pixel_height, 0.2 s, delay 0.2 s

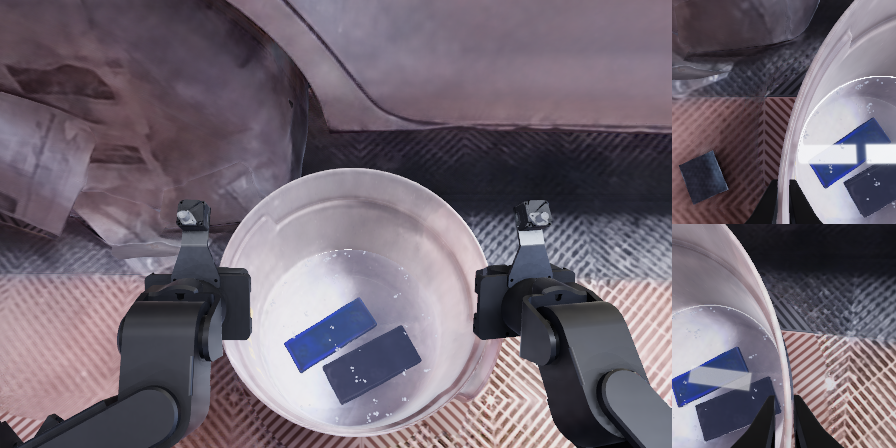R 172 600 209, -20 79 59, 98 15 13, 9. L -134 595 200, 3 84 55, 100 -2 -2, 5. Camera 896, 0 91 42, 100 0 0

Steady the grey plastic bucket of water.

R496275295499492497491 L230303314504493497495
